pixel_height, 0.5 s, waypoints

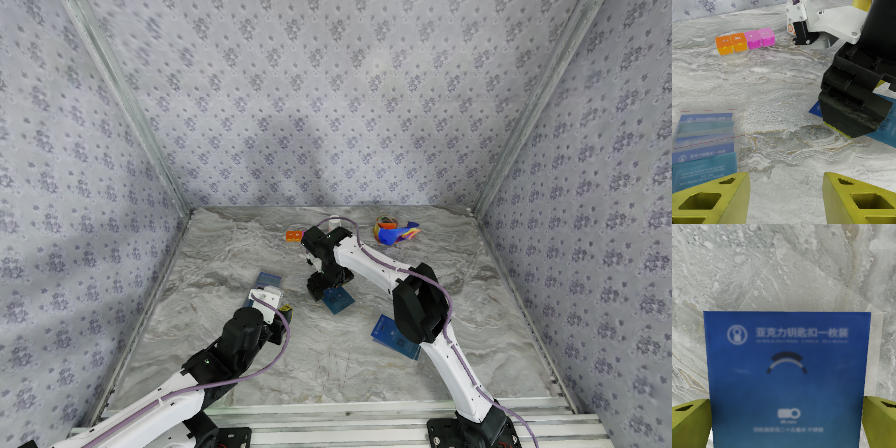R -6 774 445, -4 100 6, 81 0 59, 75. L -136 680 342, 28 45 85, 95 0 -32, 34. Camera 811, 1 73 68, 100 -1 0

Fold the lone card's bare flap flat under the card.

R342291075501614498490 L313329131501515500467
